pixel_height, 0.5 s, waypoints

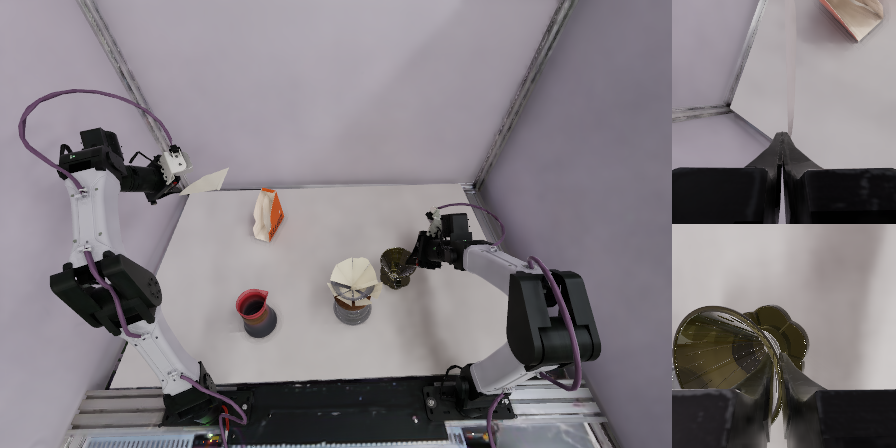R 218 740 481, -39 73 56, 90 44 6, 6. L -421 520 569, 42 64 65, 43 49 -76, 0. Camera 808, -1 76 65, 100 1 0

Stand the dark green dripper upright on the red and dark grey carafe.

R411249126499500500494 L179189288500500500500
